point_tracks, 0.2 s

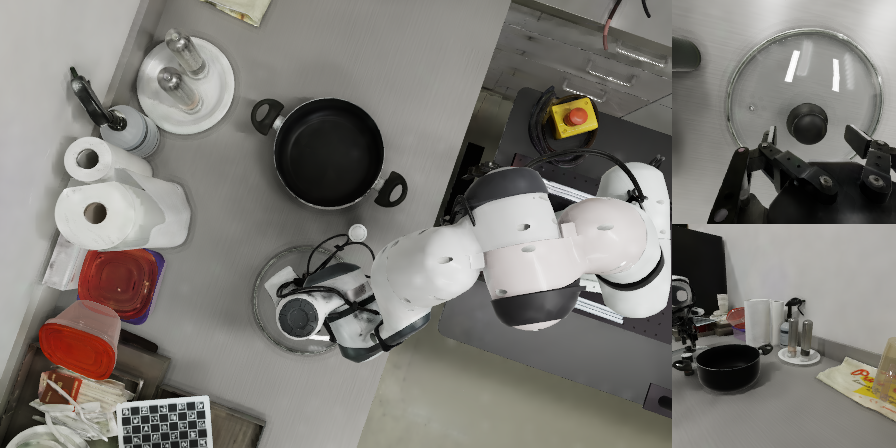R -65 173 1425, 0 4 100, -13 99 -4, 83. Camera 1487, 0 -4 -100
0: (303.5, 307.0, 1.305)
1: (309.4, 279.2, 1.427)
2: (303.5, 325.5, 1.423)

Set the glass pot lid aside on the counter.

0: (303.6, 307.0, 1.305)
1: (308.2, 288.3, 1.426)
2: (304.6, 316.5, 1.424)
